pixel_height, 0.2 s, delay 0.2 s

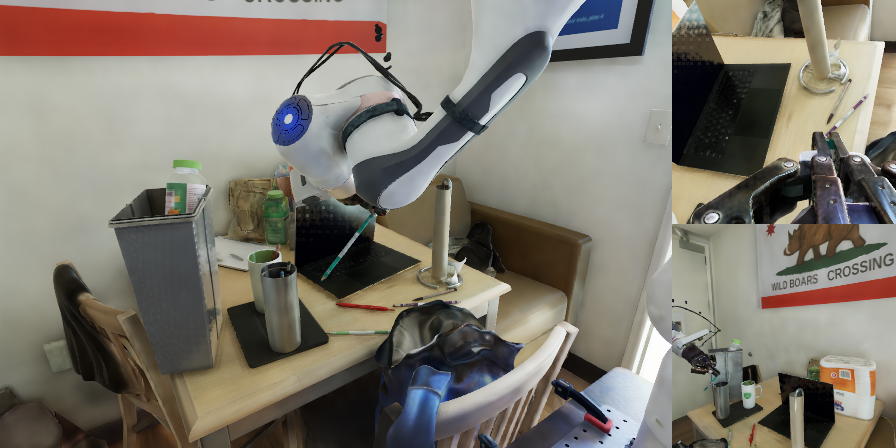R 70 251 743, 38 60 70, 73 26 -62, 7. Camera 586, -1 36 93, 100 3 0

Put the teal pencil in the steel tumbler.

R353187384534481478493
